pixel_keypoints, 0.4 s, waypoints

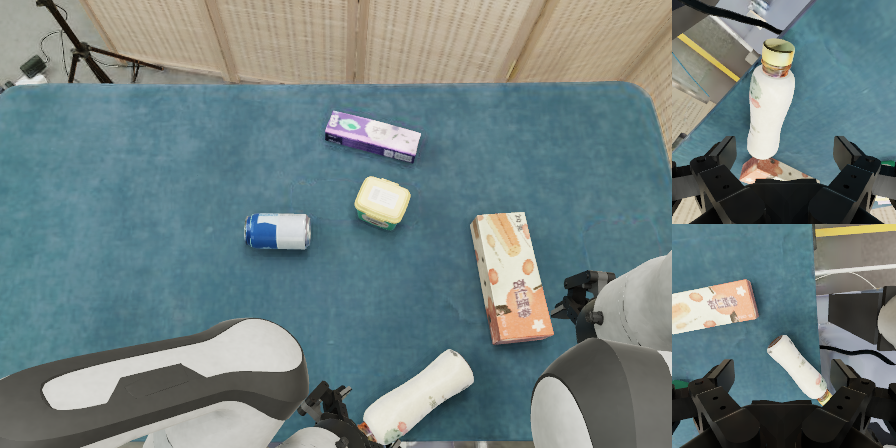R 254 146 533, 0 40 92, -11 91 -40, 85. L 45 263 646, 40 4 92, -69 -64 33, 85. Camera 850, 0 -37 -93

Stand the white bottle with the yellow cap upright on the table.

L551802671557722637596812647
